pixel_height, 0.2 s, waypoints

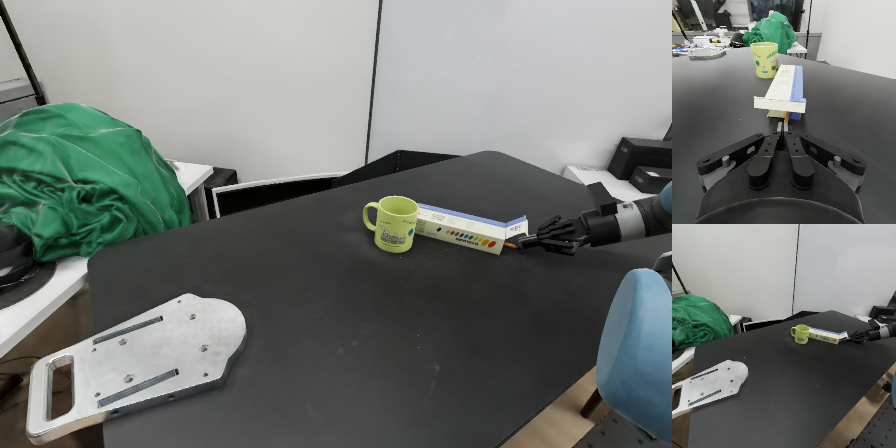R 440 448 652, -84 48 24, 27 0 96, 1. Camera 475, 2 54 84, 100 -4 0

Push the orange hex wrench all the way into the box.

R531242028500500500499
